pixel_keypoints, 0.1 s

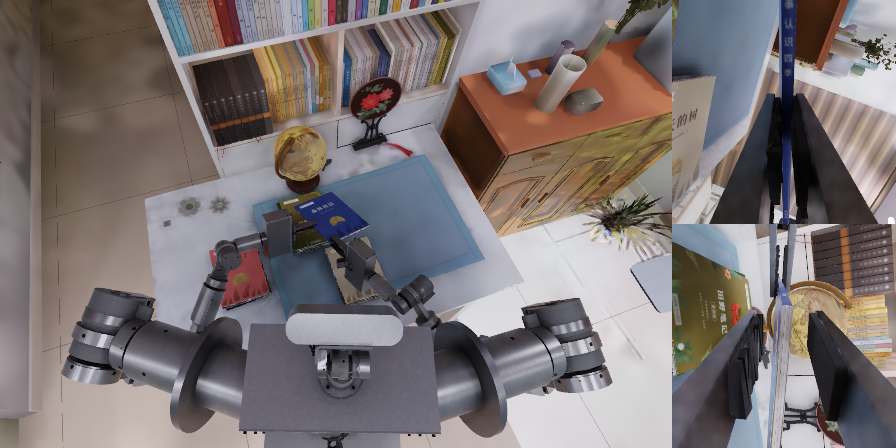R -5 57 1270, -62 -58 53, 5 -70 -71, 23. L -80 3 1327, 89 -26 38, 7 -75 -66, 5. Camera 1358, 2 -47 -88

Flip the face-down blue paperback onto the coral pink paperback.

R524562497499537502500518492 L443515500477499502476503497
